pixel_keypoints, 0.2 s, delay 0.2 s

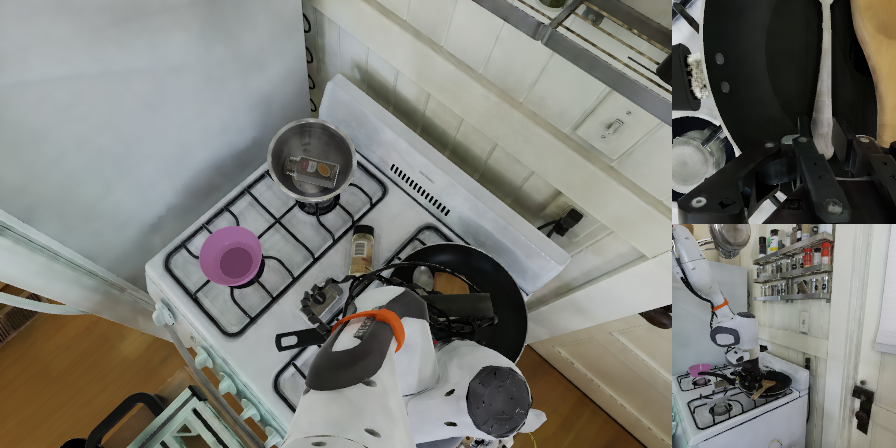R 164 222 781, 0 13 99, 100 -3 0, 21. Camera 902, -1 -37 -93

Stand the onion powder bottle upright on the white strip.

R609676446576669452605666454
